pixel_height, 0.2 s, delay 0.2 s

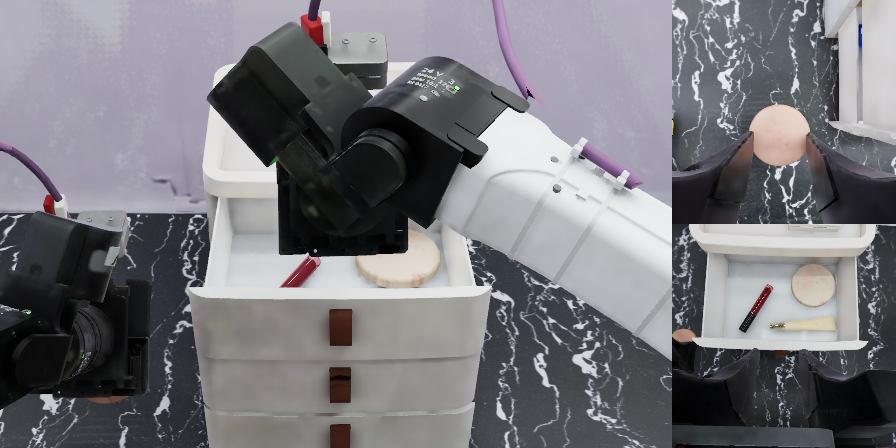R 7 425 556, 0 56 83, 100 -2 2, 42. L -212 604 570, -1 65 76, 100 0 1, 53. Camera 737, 0 60 80, 100 -1 0

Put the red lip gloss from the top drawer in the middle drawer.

R320209309499500510500 L107370132500500500495
